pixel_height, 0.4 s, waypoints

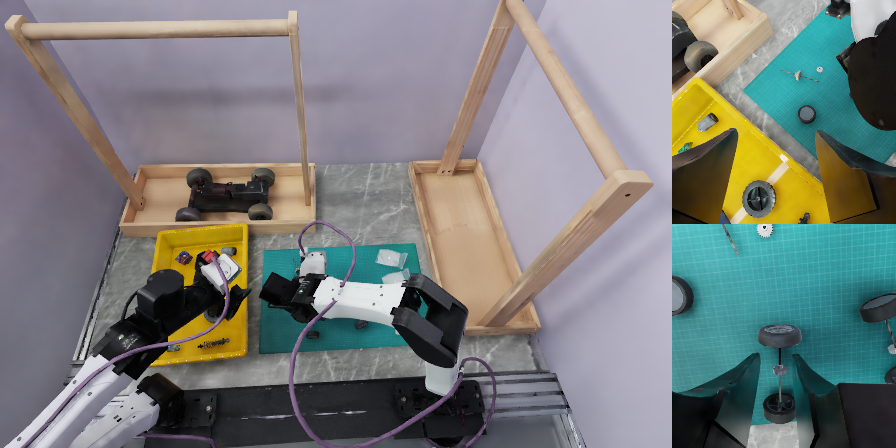R -52 917 376, 4 83 56, 100 -2 -3, 28. L -210 755 370, 58 36 74, 73 19 -66, 66. Camera 972, 1 82 57, 100 -1 0

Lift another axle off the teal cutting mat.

R313310036500500501499 L236280217
